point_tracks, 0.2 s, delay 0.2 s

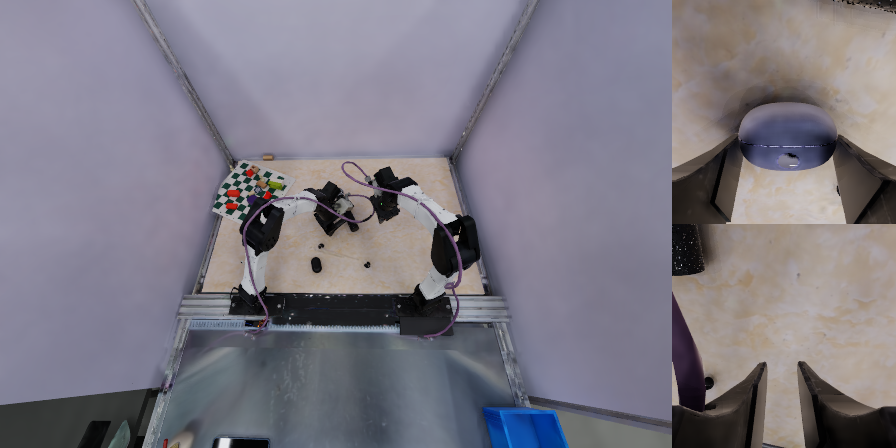R 186 -21 981, -9 21 97, 92 -35 16, 23. L -37 16 1091, 28 36 89, 52 72 -46, 65. Camera 974, -4 -49 -87
0: (392.0, 210.6, 0.865)
1: (377.9, 220.5, 0.978)
2: (387.6, 216.8, 0.985)
10: (318.3, 217.3, 0.984)
11: (332.5, 234.8, 1.072)
12: (322.9, 220.8, 1.110)

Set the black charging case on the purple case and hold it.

0: (392.0, 210.6, 0.865)
1: (378.1, 220.5, 0.978)
2: (387.5, 216.8, 0.985)
10: (317.5, 218.2, 0.982)
11: (332.3, 237.9, 1.064)
12: (320.7, 221.1, 1.112)
